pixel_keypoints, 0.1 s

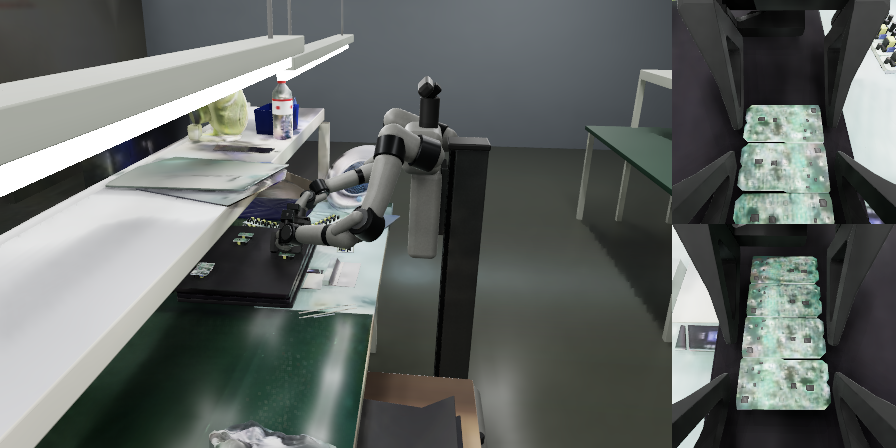R -150 65 2096, -10 83 -55, -99 -4 12, 64. L -156 78 2055, 13 20 97, 99 5 -14, 63. Camera 855, 0 -94 -34

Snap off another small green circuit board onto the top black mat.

R463486499463528501451528498 L448525500461535501450534498
